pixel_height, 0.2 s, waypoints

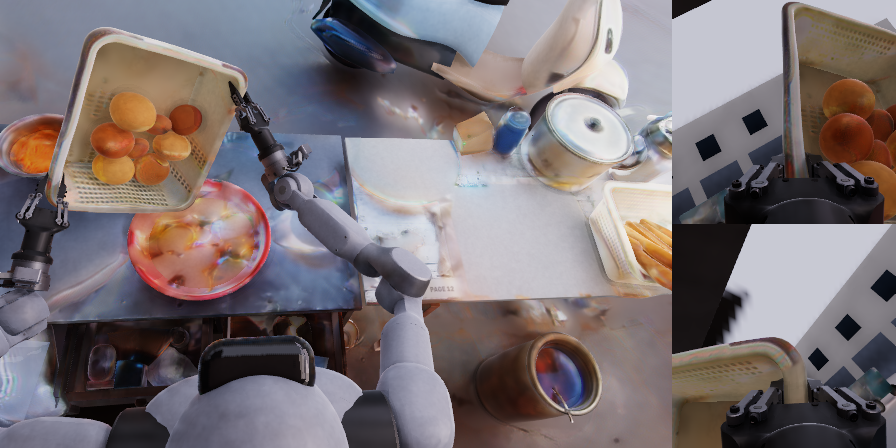R -129 748 786, -55 -43 71, 45 56 69, 24. L -472 808 527, 5 -27 96, 88 46 8, 24. Camera 1096, 14 86 49, 99 -16 0

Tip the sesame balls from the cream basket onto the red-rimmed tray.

R233087349502500498476 L057177283502500499476
